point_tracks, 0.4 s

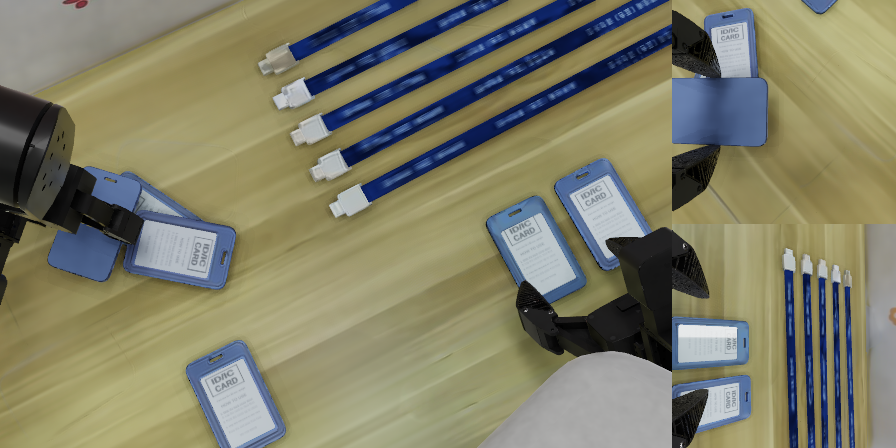R 223 37 951, -28 -41 87, 90 -43 9, 87. L -246 -1 993, 11 21 97, -94 -28 17, 68. Camera 1020, 0 -21 -98
0: (631.0, 322.8, 0.848)
1: (515.7, 285.5, 0.947)
2: (612.0, 237.4, 0.956)
10: (48.4, 194.7, 0.877)
11: (56.7, 211.4, 1.001)
12: (134.4, 235.5, 0.986)

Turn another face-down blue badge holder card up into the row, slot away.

0: (630.4, 319.0, 0.846)
1: (509.7, 284.2, 0.941)
2: (605.3, 237.1, 0.957)
10: (48.4, 194.2, 0.868)
11: (68.6, 212.5, 0.992)
12: (135.5, 231.7, 0.976)
